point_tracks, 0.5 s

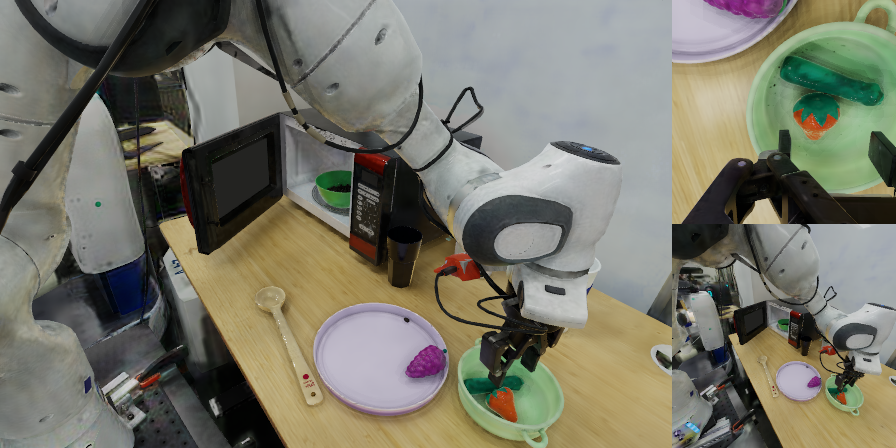R 266 223 576, -1 87 50, 91 -20 36, 61. Camera 572, 1 -86 -50
0: (532.6, 311.6, 0.516)
1: (491.2, 380.5, 0.561)
2: (531.1, 362.1, 0.590)

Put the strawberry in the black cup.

0: (526.4, 334.8, 0.529)
1: (486.0, 399.6, 0.576)
2: (526.6, 381.6, 0.603)
